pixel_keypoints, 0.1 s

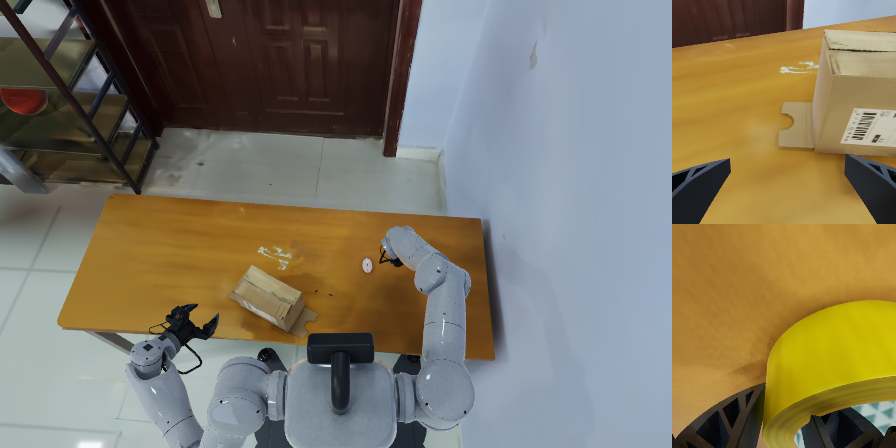R 326 134 1541, 46 31 83, -34 -81 49, 18. L -421 283 1338, 34 -36 87, 91 34 -22, 89. Camera 1424, -1 -51 -86

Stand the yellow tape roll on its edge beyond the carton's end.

R577540496588556500586550494 L346663500386641499356620501
